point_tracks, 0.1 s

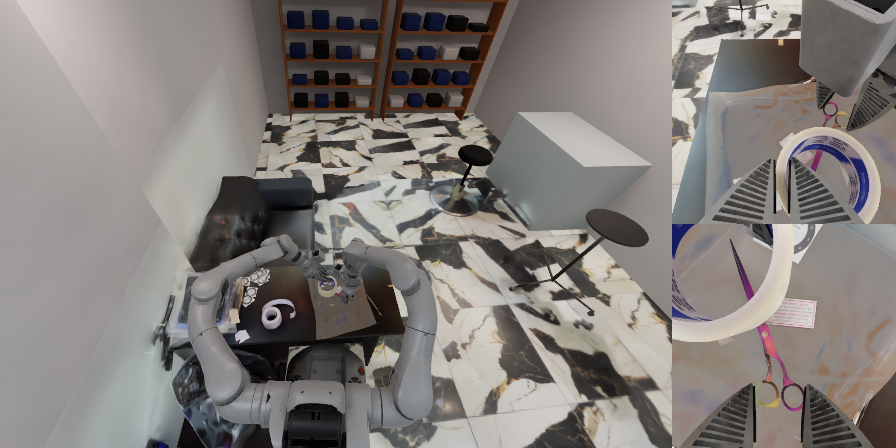R 65 365 1286, -2 68 73, 65 -55 53, 46. L -40 266 1295, 56 54 63, 7 73 -68, 13. Camera 1244, 3 -68 -73
0: (350.7, 286.2, 1.198)
1: (345.0, 303.4, 1.269)
2: (353.4, 294.0, 1.303)
10: (313.0, 267.4, 1.219)
11: (328.0, 280.9, 1.284)
12: (327.7, 275.1, 1.306)

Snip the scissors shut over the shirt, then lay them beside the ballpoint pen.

0: (350.3, 285.9, 1.197)
1: (347.3, 299.9, 1.279)
2: (350.0, 297.0, 1.290)
10: (313.0, 267.4, 1.219)
11: (328.0, 279.8, 1.288)
12: (327.8, 276.2, 1.302)
